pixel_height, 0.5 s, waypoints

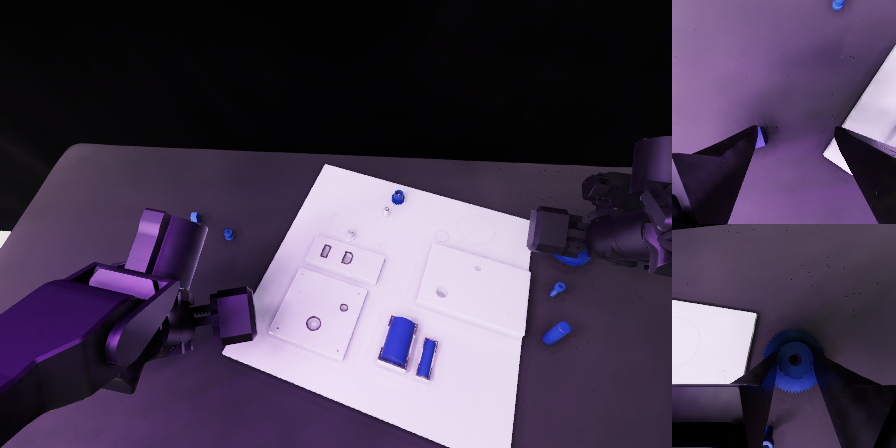R 367 497 316, 10 87 49, 98 0 -20, 31. L -197 485 181, -15 92 37, 97 8 21, 70. Camera 540, 0 82 58, 100 0 0

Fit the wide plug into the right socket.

R576243042500500500496 L155342049512464495499
